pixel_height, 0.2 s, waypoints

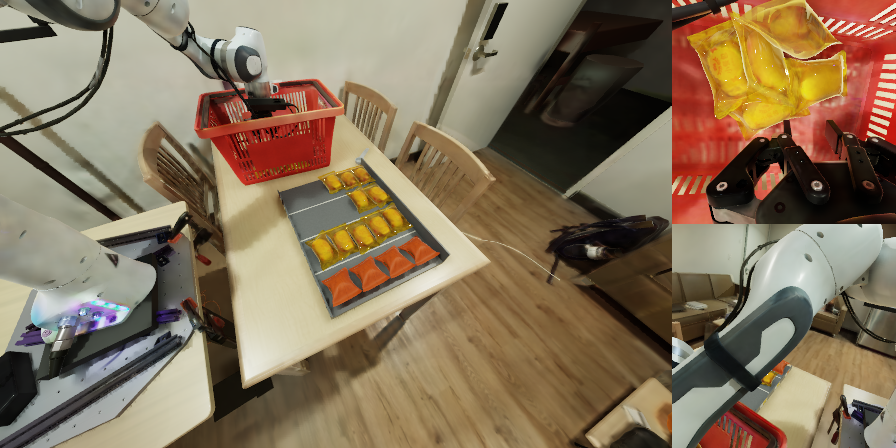R -297 470 794, -8 98 -16, -90 -14 -41, 44. Camera 575, 0 80 61, 100 1 0

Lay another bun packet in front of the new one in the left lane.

R265151057495502507460
